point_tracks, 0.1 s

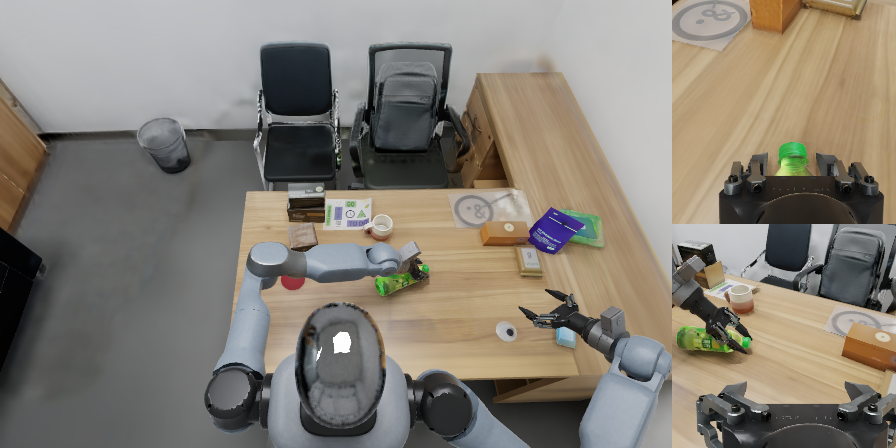R 567 215 1105, -41 -29 87, 87 -42 27, 103. L 320 164 1377, 60 20 77, 37 79 -49, 54. Camera 1280, 1 -52 -85
0: (570.7, 319.0, 1.001)
1: (515.9, 308.4, 1.088)
2: (546.8, 288.4, 1.122)
10: (409.6, 265.8, 1.284)
11: (429.6, 278.4, 1.359)
12: (419.8, 260.9, 1.395)

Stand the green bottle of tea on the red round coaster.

10: (409.6, 265.6, 1.284)
11: (429.3, 277.4, 1.360)
12: (420.2, 261.0, 1.393)
